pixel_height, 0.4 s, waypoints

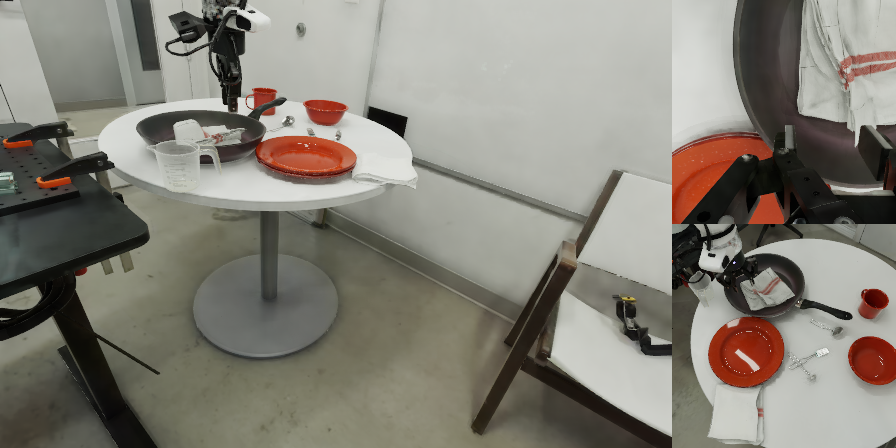R -229 207 817, -4 99 11, -46 -12 88, 50. Camera 340, 6 53 85, 99 -11 0

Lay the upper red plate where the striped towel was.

R285130117526540510501
